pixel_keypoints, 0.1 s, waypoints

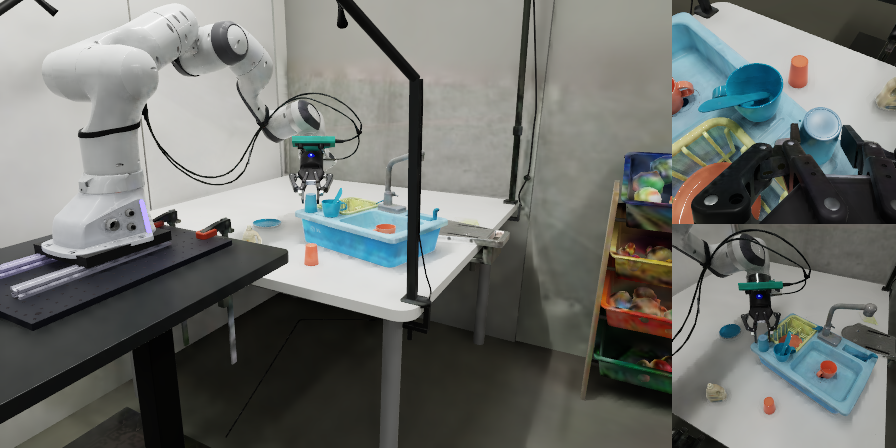R -77 -75 1452, 0 84 -55, -100 0 -1, 43. Camera 468, 0 -96 -28

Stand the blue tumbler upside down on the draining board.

R477409500489455500464455500
